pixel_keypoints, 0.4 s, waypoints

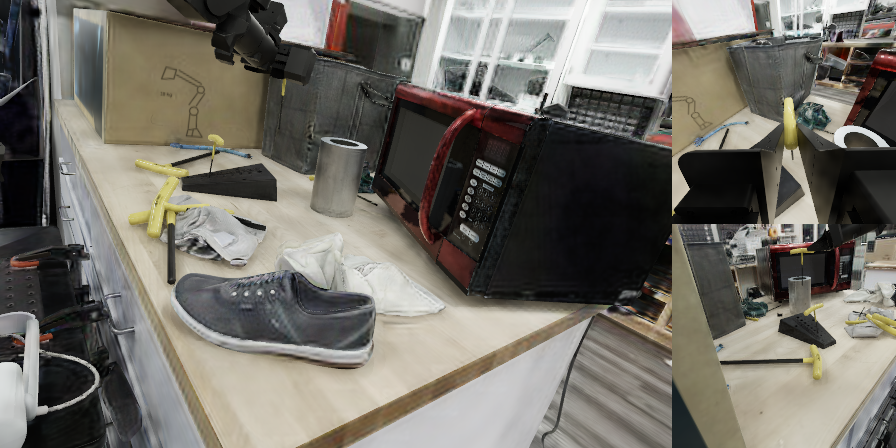R -114 -303 805, 22 2 97, 92 33 -22, 10. Camera 301, 18 -92 -36

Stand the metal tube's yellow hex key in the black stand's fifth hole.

R383251513401285512411290517
